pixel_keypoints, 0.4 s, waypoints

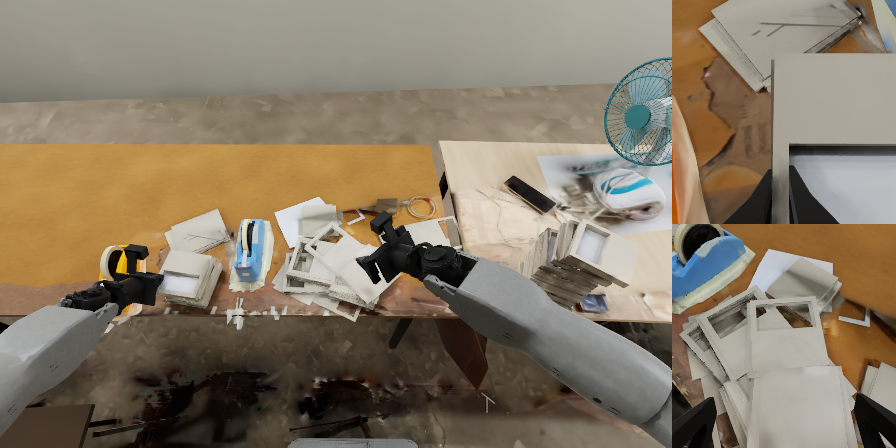R 86 61 780, -52 -10 85, 73 -56 38, 86. L -461 142 861, 10 -11 99, 99 13 -9, 9. Base. Head 0 56. Camera 887, 0 -56 -83

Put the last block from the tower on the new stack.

R572553500520560498552518502 L291603506328581506321579505 B500500500
